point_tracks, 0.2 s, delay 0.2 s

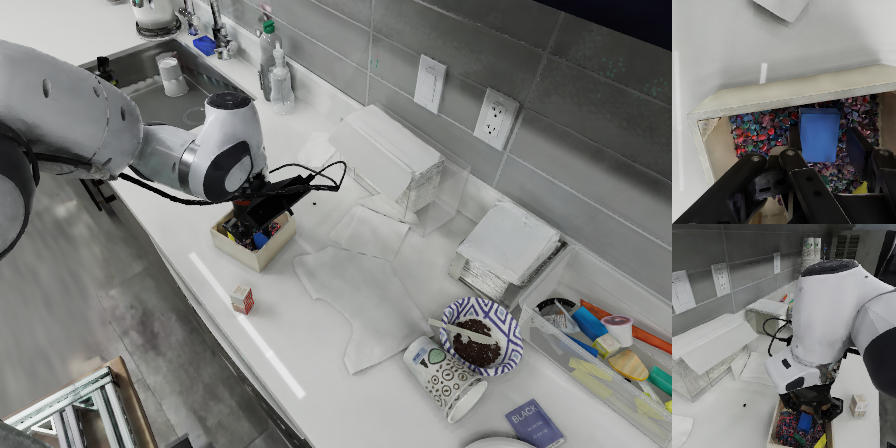R -168 28 935, 0 65 76, -68 56 -48, 39. Camera 769, 0 -64 -76
0: (250.3, 198.4, 0.844)
1: (268.8, 229.3, 0.949)
2: (248.2, 244.8, 0.921)

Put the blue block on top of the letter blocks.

0: (251.9, 201.9, 0.853)
1: (269.8, 232.2, 0.957)
2: (250.5, 246.6, 0.932)
